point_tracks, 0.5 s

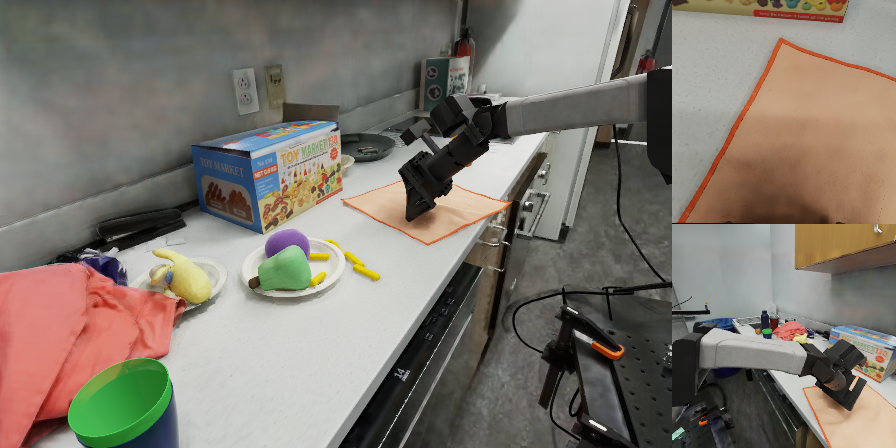R 176 -29 793, -59 48 65, 50 -41 76, 73. Camera 358, -4 -89 -46
0: (462.2, 179.2, 0.715)
1: (409.8, 219.1, 0.758)
2: (424.0, 202.4, 0.829)

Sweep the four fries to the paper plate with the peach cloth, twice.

0: (429.2, 202.9, 0.645)
1: (375.2, 247.4, 0.687)
2: (394.6, 227.1, 0.758)
